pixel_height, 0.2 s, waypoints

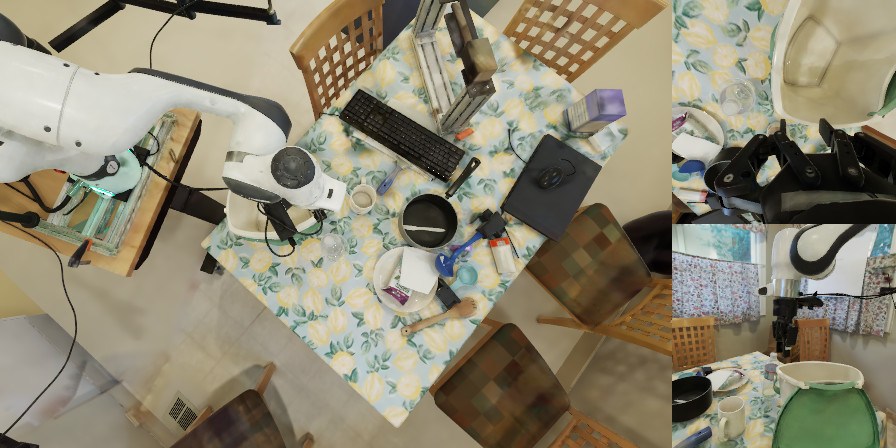R -65 816 183, 1 100 6, -50 -5 86, 46. Camera 1086, 0 99 15, 100 0 0

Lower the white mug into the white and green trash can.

R333194256497485502499
